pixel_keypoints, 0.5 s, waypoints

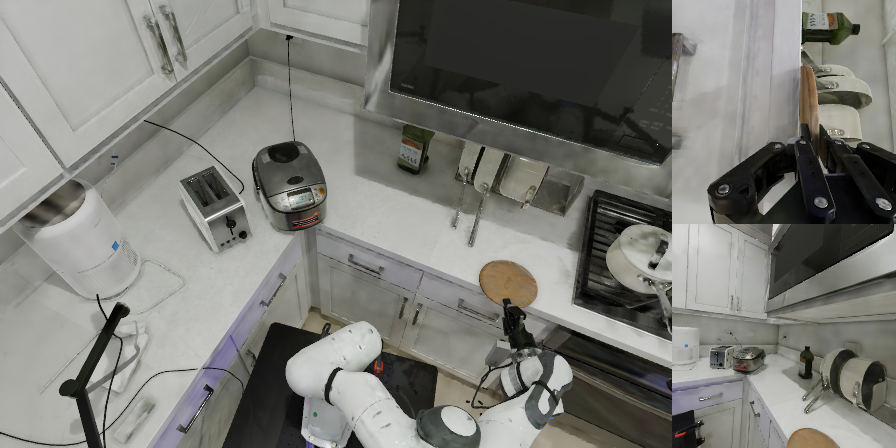R 547 255 1307, -8 -75 66, -1 -66 -75, 8. Camera 1194, 0 -62 -78

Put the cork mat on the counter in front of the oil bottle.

R688658467672608468673604473
